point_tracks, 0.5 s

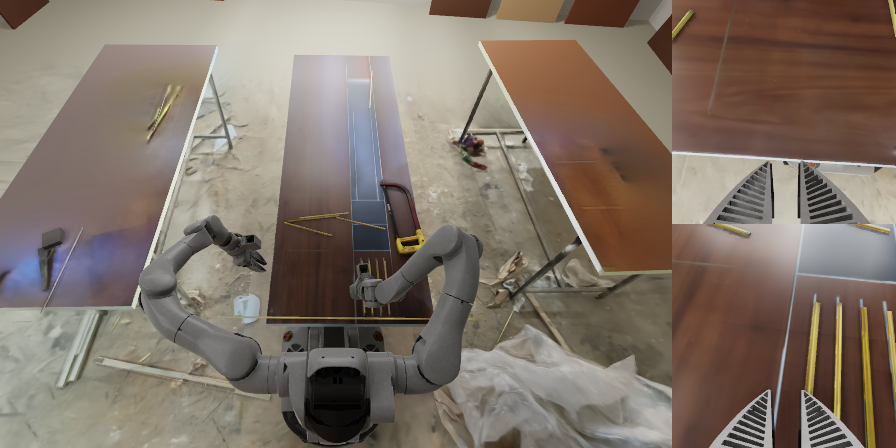R 91 262 1449, -9 13 99, 99 -10 10, 25. L -304 178 1458, 41 50 77, 8 81 -57, 25. Camera 1380, 2 -57 -82
0: (362.8, 288.7, 1.330)
1: (352.7, 287.9, 1.446)
2: (363.4, 286.6, 1.451)
10: (245.7, 254.2, 1.367)
11: (262.9, 271.5, 1.445)
12: (263.3, 261.9, 1.471)

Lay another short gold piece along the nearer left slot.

0: (356.3, 272.3, 1.367)
1: (343.9, 272.3, 1.479)
2: (354.3, 269.0, 1.489)
10: (245.7, 254.2, 1.367)
11: (262.9, 271.6, 1.445)
12: (263.3, 261.8, 1.472)
